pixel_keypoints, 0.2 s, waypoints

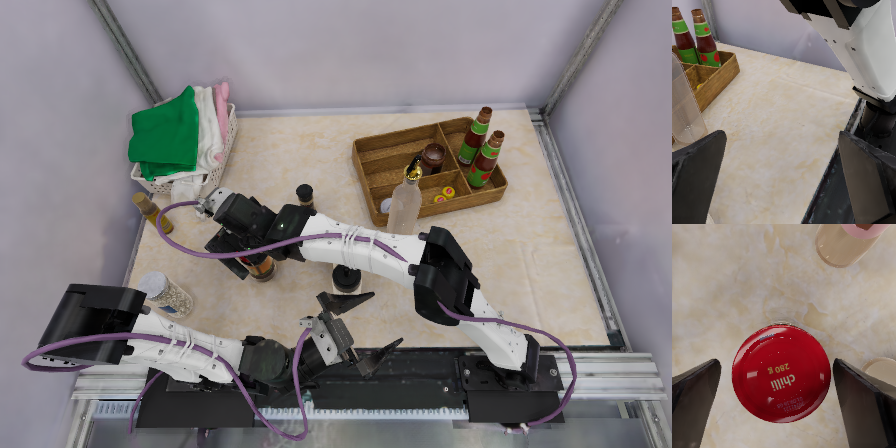R -188 53 813, -53 3 84, 56 -73 38, 85. L 77 162 642, 86 -51 7, 49 76 -43, 88. Camera 860, -4 -49 -87

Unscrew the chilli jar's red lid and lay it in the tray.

R435537501396564498429507502 L485696500563684498527599502
